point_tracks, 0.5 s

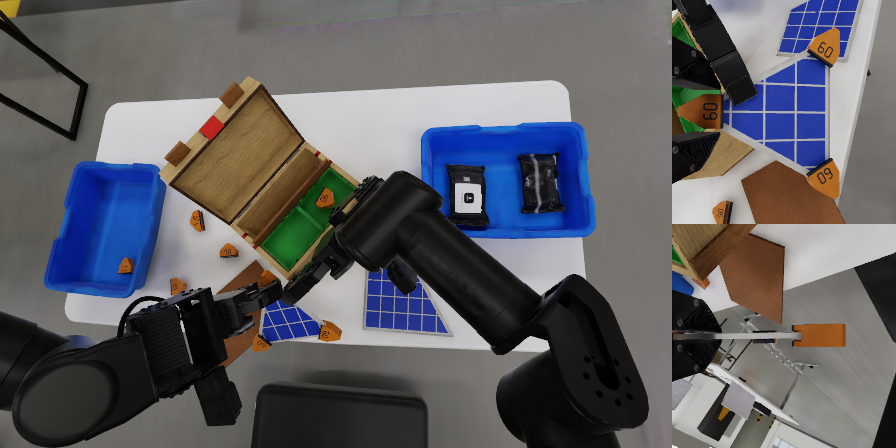R -85 127 685, -65 62 44, -19 42 -89, 5. L -120 111 664, 30 -11 95, -93 21 31, 38. Camera 855, -17 -24 -96
0: (331.4, 255.6, 0.633)
1: (289.9, 291.4, 0.696)
2: (285.7, 299.8, 0.674)
10: (226.4, 311.9, 0.550)
11: (251.5, 291.5, 0.673)
12: (280.8, 286.2, 0.654)

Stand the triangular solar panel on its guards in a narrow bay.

0: (312.3, 257.6, 0.636)
1: (273.5, 286.7, 0.708)
2: (270.1, 294.6, 0.692)
10: (172.2, 257.6, 0.519)
11: (209.4, 259.5, 0.641)
12: (235.5, 240.1, 0.627)
